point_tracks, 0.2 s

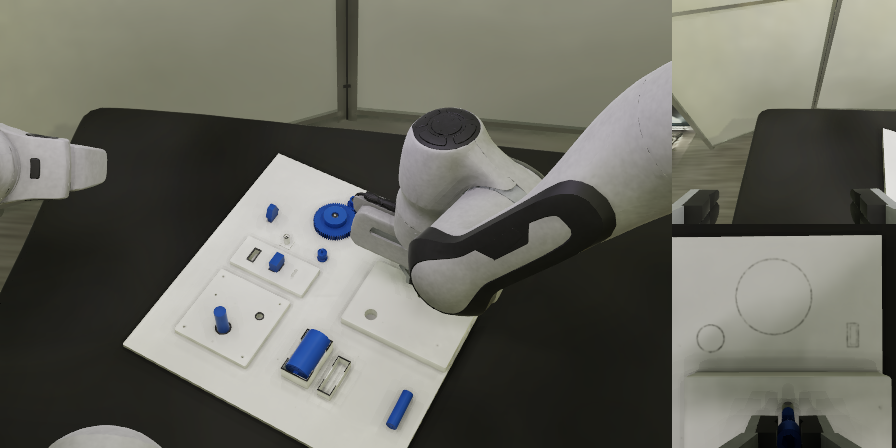R 113 73 1083, 0 61 79, 87 39 -30, 12. L -359 -79 1005, 7 -12 99, 100 7 -6, 76. Camera 955, 0 -61 -79
0: (431.6, 223.9, 0.988)
1: (412.0, 275.5, 1.088)
2: (433.9, 285.5, 1.078)
10: (-10.2, 163.6, 0.886)
11: (76.3, 161.0, 1.002)
12: (-1.2, 155.6, 1.008)

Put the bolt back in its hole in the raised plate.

0: (431.8, 224.2, 0.988)
1: (416.1, 277.5, 1.086)
2: (430.0, 283.9, 1.080)
10: (-10.2, 163.8, 0.886)
11: (77.3, 161.2, 1.002)
12: (-2.2, 155.6, 1.008)
